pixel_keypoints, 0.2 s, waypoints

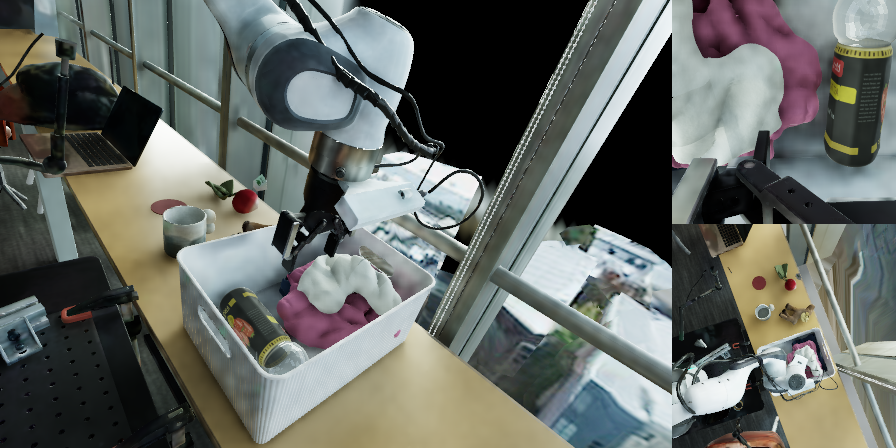R -44 59 539, -28 80 53, -72 19 -67, 82. Camera 512, 21 -85 -48

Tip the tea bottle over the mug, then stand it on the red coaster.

R470472462478552473422581464
